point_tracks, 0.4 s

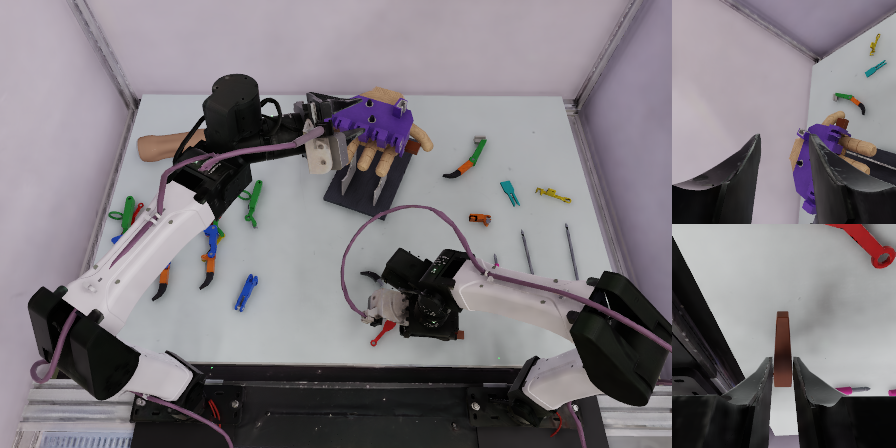R 203 205 943, 2 50 86, 10 -86 50, 15. L 29 -158 735, 96 -22 19, 14 92 38, 37. Camera 958, -1 -51 -86
0: (454.2, 309.3, 0.840)
1: (442.4, 340.5, 0.935)
2: (442.3, 322.8, 0.952)
10: (276.3, 132.4, 0.712)
11: (357.8, 136.5, 0.746)
12: (353.2, 98.0, 0.724)

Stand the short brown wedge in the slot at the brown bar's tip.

0: (456.8, 307.7, 0.830)
1: (444.4, 336.2, 0.928)
2: (444.3, 325.9, 0.938)
10: (276.3, 132.4, 0.713)
11: (357.8, 136.5, 0.746)
12: (353.2, 97.9, 0.724)
